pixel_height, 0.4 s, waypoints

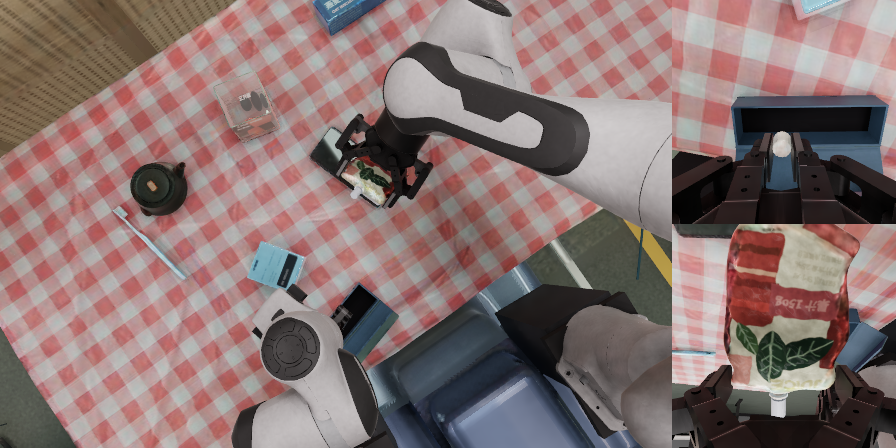R 44 916 117, -41 71 -58, 82 0 -58, 79. L -18 999 -130, 11 99 -10, 65 0 76, 14. Camera 1096, 0 100 6, 100 0 0

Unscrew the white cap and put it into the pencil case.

R365186180500500500481 L331337040501500500486
